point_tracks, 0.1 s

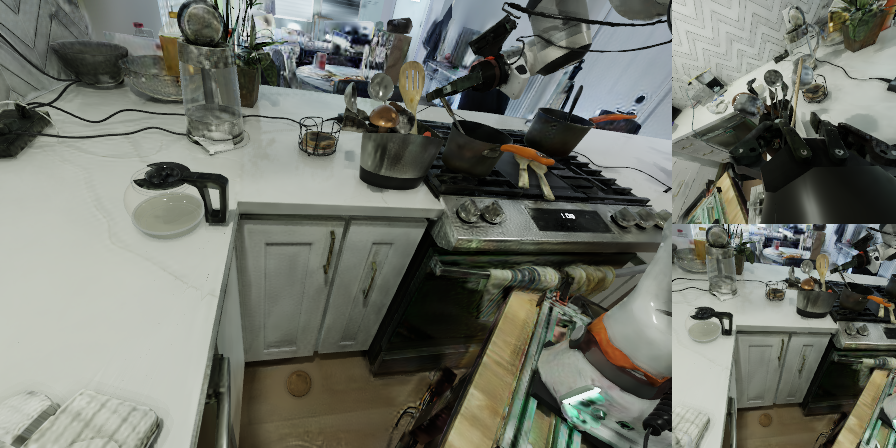R 252 -332 726, -94 35 2, -6 -25 97, 43. Camera 379, 15 -76 -63
0: (478.3, 78.5, 0.723)
1: (439.1, 92.7, 0.696)
2: (429.4, 97.5, 0.756)

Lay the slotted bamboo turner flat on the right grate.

0: (463.9, 84.6, 0.724)
1: (424.0, 99.1, 0.697)
2: (415.4, 103.2, 0.758)
